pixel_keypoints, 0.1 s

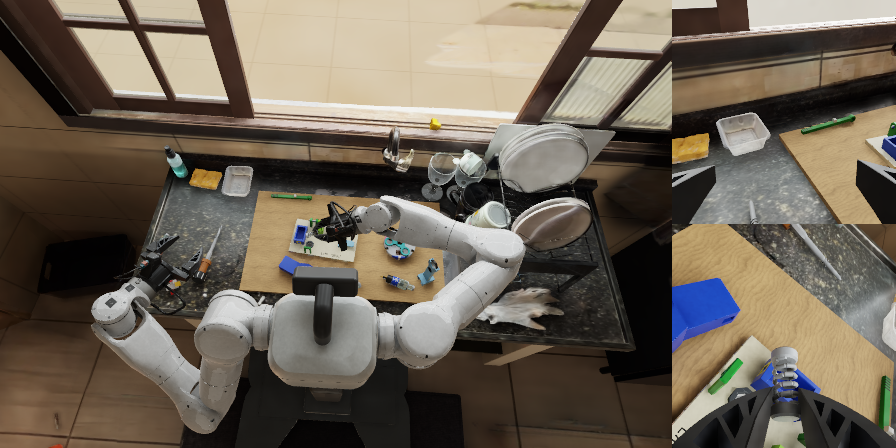R -58 26 1213, -78 21 59, -30 -95 -6, 15. L -424 60 1087, 42 -63 65, 90 40 -19, 90. Camera 1209, 1 -47 -88

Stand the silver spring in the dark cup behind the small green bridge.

R511498492483514494480505492
